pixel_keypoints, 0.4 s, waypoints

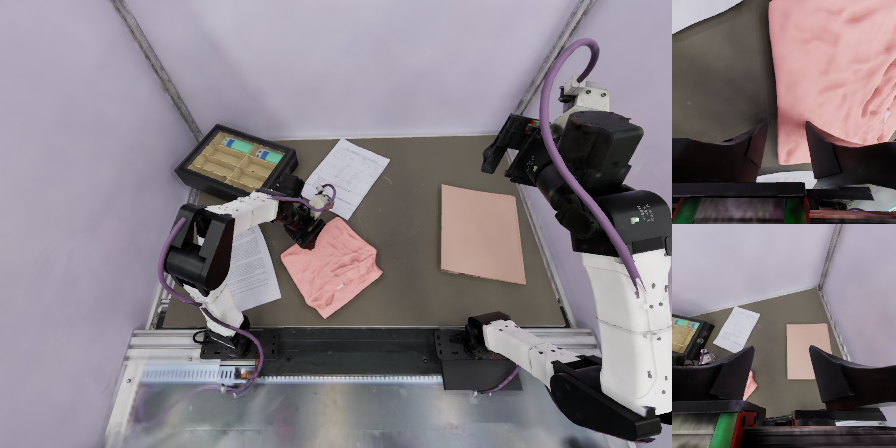R 331 -130 558, 13 -62 77, 98 20 0, 85. L -89 48 928, 44 33 84, 59 60 -54, 57. Camera 847, -4 -49 -87

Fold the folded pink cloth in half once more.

R700447500 L449506504478533507466513501
